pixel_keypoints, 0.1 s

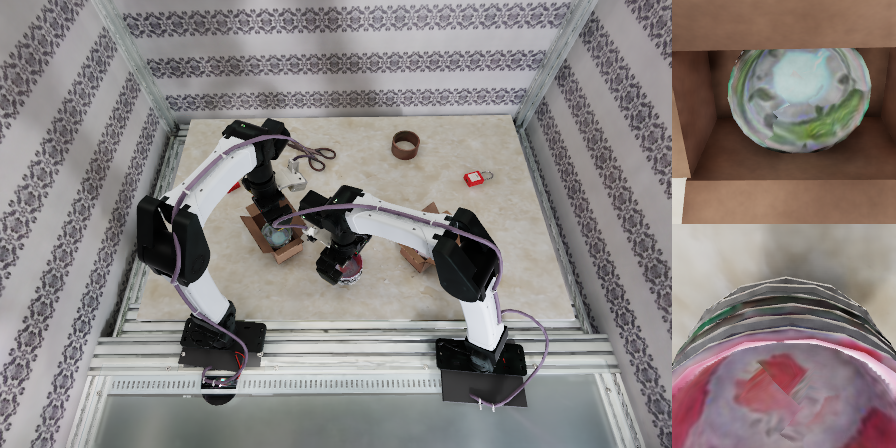R 23 92 916, 4 51 86, 58 -71 39, 92. L -162 -36 909, 0 51 86, 56 71 -43, 92. Camera 925, -2 -50 -87

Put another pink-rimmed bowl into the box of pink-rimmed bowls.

R508521500495584499522529502 L426433500447504498423454502
